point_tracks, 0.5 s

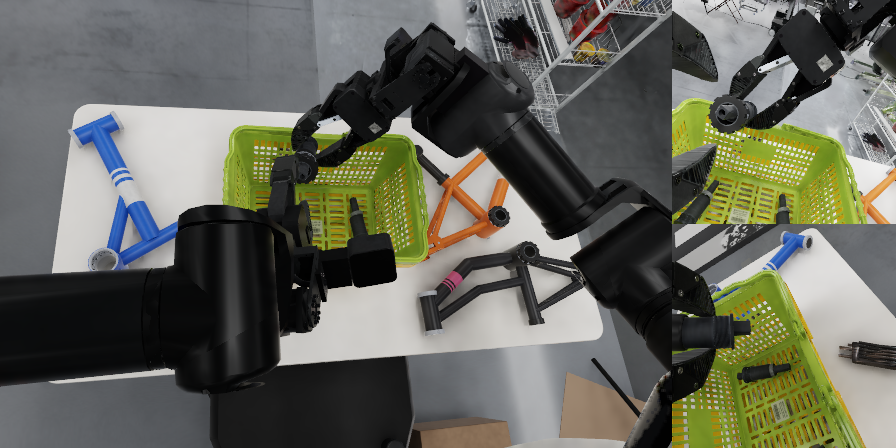R -48 -117 699, -65 36 67, 72 58 39, 33. L -53 -59 618, 5 -58 82, 15 81 56, 64. Camera 894, 20 -34 -92
0: (356.3, 113.2, 0.619)
1: (294.0, 141.9, 0.689)
2: (318.4, 162.8, 0.709)
10: (287.5, 232.1, 0.520)
11: (305.0, 207.1, 0.642)
12: (293.4, 157.0, 0.595)

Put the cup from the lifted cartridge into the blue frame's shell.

0: (356.3, 113.2, 0.619)
1: (297.3, 144.7, 0.691)
2: (315.3, 160.1, 0.707)
10: (291.9, 217.0, 0.554)
11: (307.6, 193.4, 0.673)
12: (297.7, 149.4, 0.630)
